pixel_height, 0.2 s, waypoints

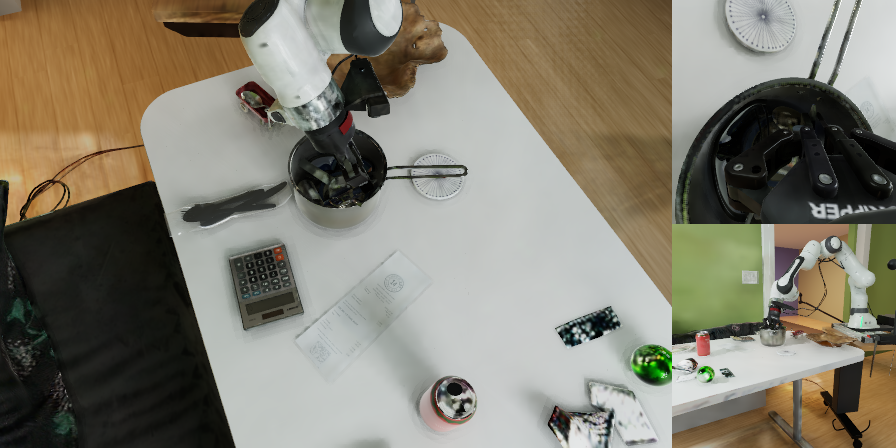R 58 745 470, 46 86 -21, 14 -31 -94, 10. Camera 823, 1 89 46, 100 -1 0

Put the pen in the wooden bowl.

R364175093505500487490
